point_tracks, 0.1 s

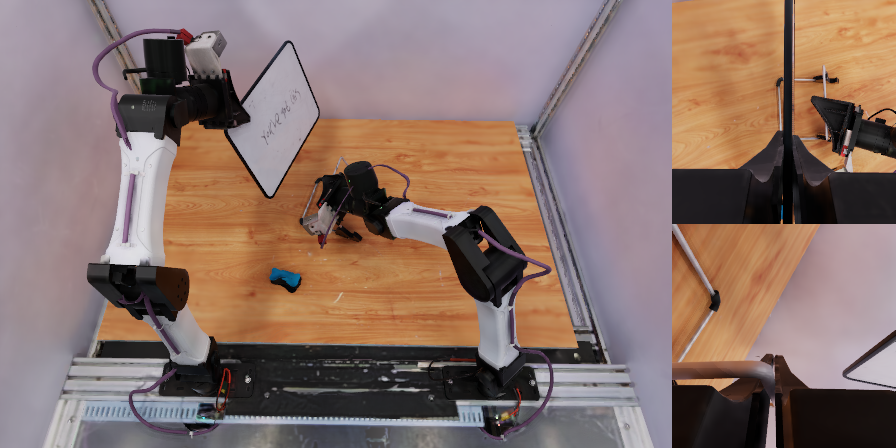R -27 -107 1038, -69 -23 68, -48 -56 -67, 3. L -182 -215 812, 45 -36 82, 89 12 -43, 5. Camera 956, 0 -51 -86
0: (360.5, 189.5, 0.956)
1: (327.7, 184.1, 1.046)
2: (323.1, 178.2, 1.030)
10: (199.4, 124.2, 0.714)
11: (248.4, 114.2, 0.806)
12: (238.3, 114.1, 0.817)

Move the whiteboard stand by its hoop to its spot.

0: (362.3, 189.2, 0.954)
1: (329.2, 182.4, 1.043)
2: (325.4, 177.3, 1.029)
10: (199.7, 123.8, 0.713)
11: (247.7, 113.6, 0.806)
12: (239.5, 113.5, 0.815)
